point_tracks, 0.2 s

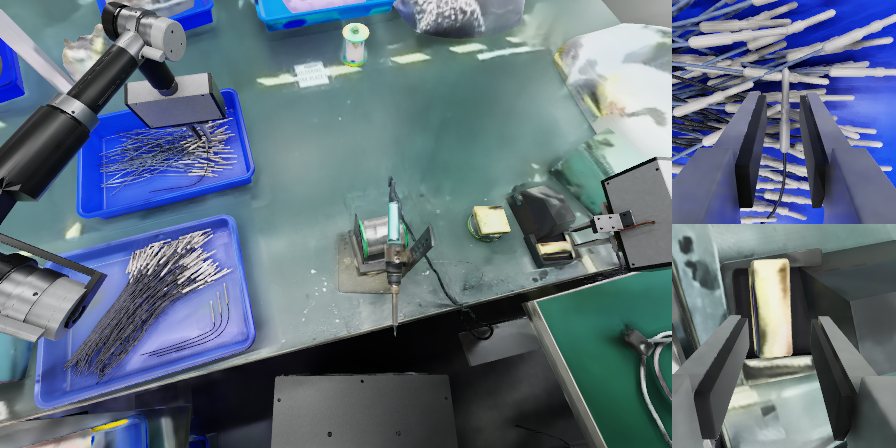R 451 24 583, -17 29 94, -4 -96 29, 25. L -304 -202 720, -3 25 97, 98 -16 7, 13. Camera 638, 0 -39 -92
0: (653.3, 216.6, 0.470)
1: (583.8, 248.9, 0.576)
2: (577.5, 225.4, 0.589)
10: (178.8, 102.4, 0.604)
11: (210.2, 134.4, 0.721)
12: (195.4, 136.5, 0.719)

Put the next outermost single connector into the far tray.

0: (651.3, 217.3, 0.471)
1: (582.5, 249.5, 0.577)
2: (576.2, 226.4, 0.590)
10: (178.8, 102.4, 0.604)
11: (211.4, 134.2, 0.721)
12: (194.2, 136.6, 0.719)
